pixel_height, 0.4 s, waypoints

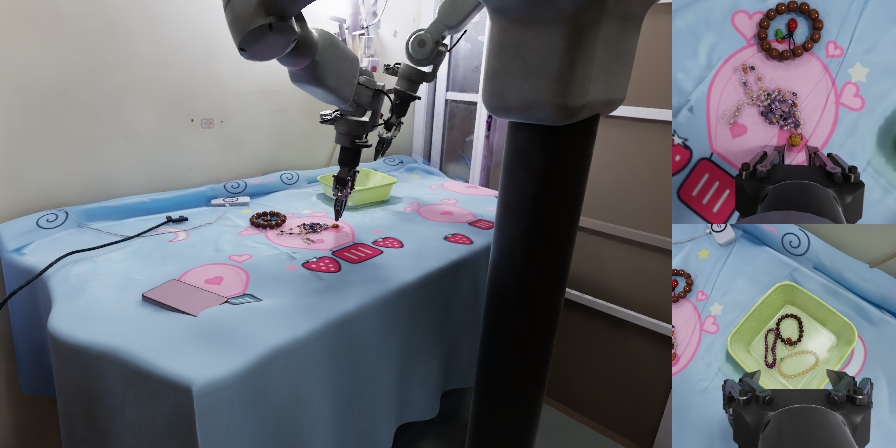R 121 269 1266, -34 94 4, 31 7 95, 89. L 8 358 1022, -16 99 5, 26 0 97, 28. Camera 391, 0 35 94, 100 0 0

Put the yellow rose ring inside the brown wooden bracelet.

R379156122500500501501 L336224011500502500501
